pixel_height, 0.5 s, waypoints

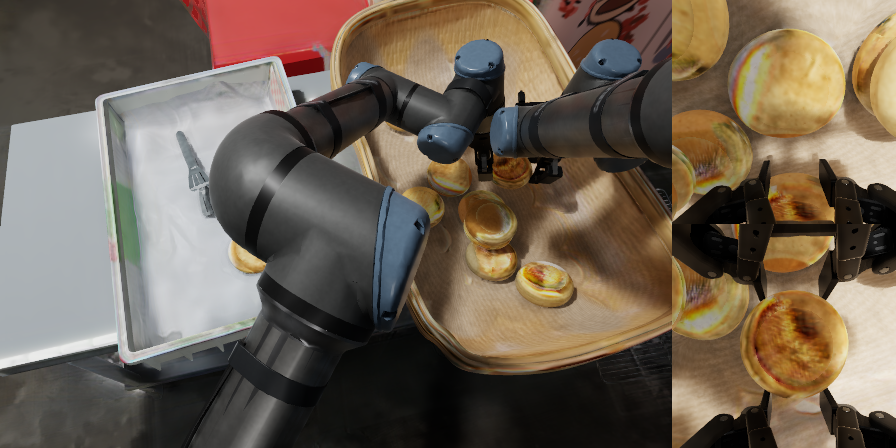R 409 839 550, -2 100 2, 10 -2 99, 48. L 309 842 558, 29 96 -1, 10 -2 99, 49. Camera 894, -1 89 45, 100 1 0

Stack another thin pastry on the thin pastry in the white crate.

R534166071500500500501 L486163067500500500499
